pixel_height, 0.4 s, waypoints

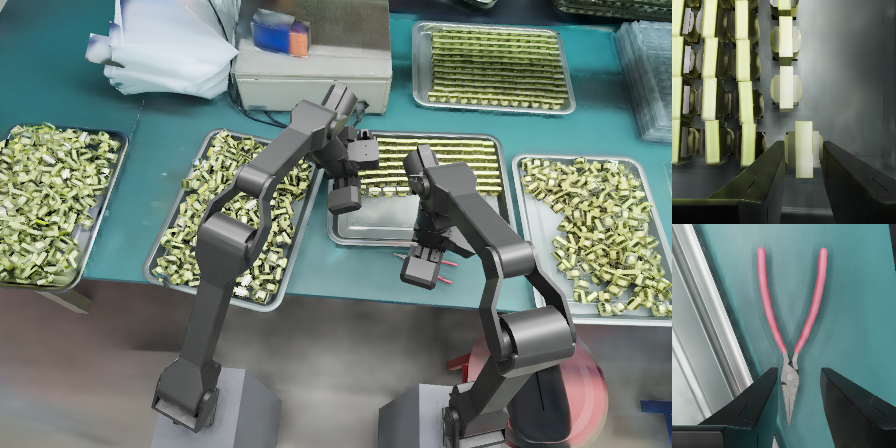R 187 793 324, 10 99 -4, -34 0 -94, 21. L 57 806 480, 44 90 -1, 2 -2 -100, 15. Camera 853, 1 90 44, 100 -2 0

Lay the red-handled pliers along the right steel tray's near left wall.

R415256022510500509499 L359191023500498500493
